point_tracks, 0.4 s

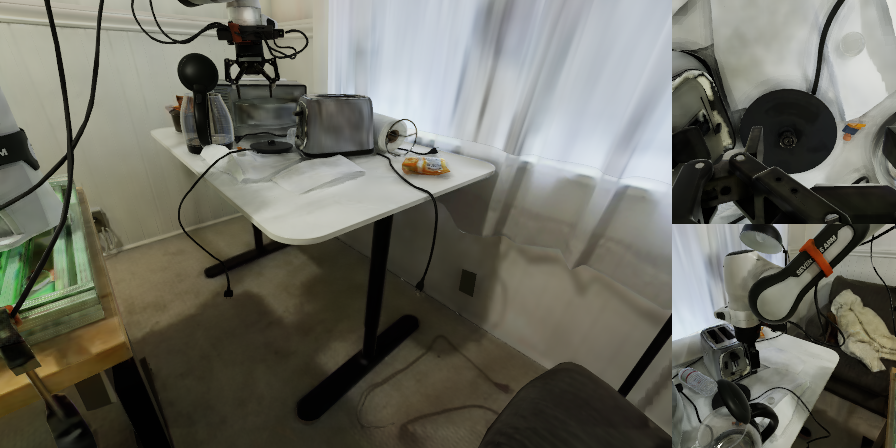R -237 -372 888, 2 87 49, -99 7 -9, 84. Camera 283, 2 -88 -48
0: (249.6, 51.6, 0.830)
1: (273.8, 97.8, 0.893)
2: (238.1, 98.9, 0.884)

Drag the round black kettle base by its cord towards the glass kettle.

0: (249.9, 51.0, 0.832)
1: (272.3, 98.0, 0.896)
2: (236.3, 97.5, 0.883)
